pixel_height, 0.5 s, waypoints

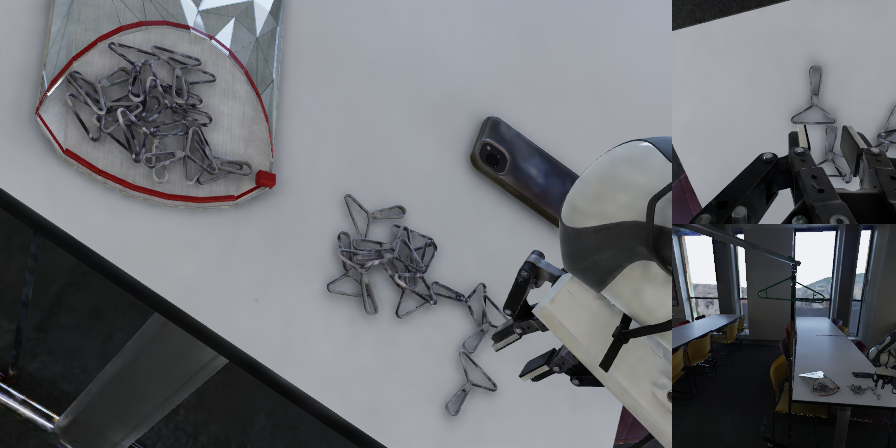R 513 626 328, 0 100 0, -80 0 61, 31. Camera 696, 41 76 50, 88 -47 0

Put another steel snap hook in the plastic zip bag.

R472395026501500500499
